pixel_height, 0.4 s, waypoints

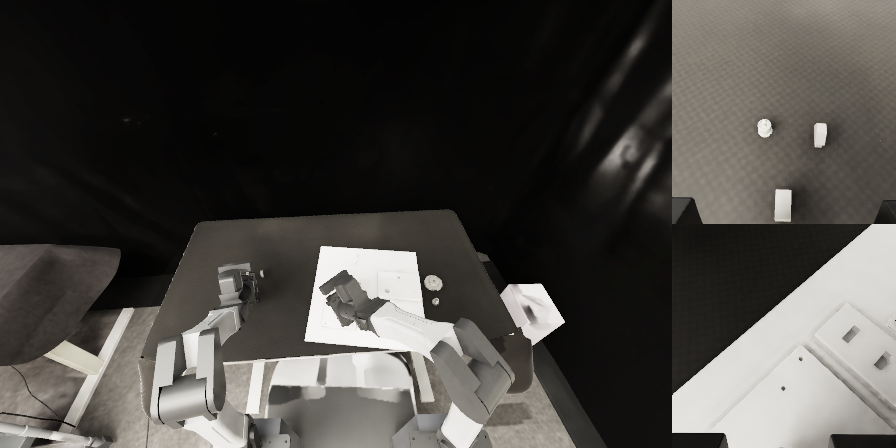R 1 824 388, -42 75 51, 77 0 64, 13. L -311 825 469, -13 60 79, 99 0 17, 34. Camera 865, -1 72 70, 100 2 0

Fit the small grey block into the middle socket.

R340316034500499500487 L250288038505502502501
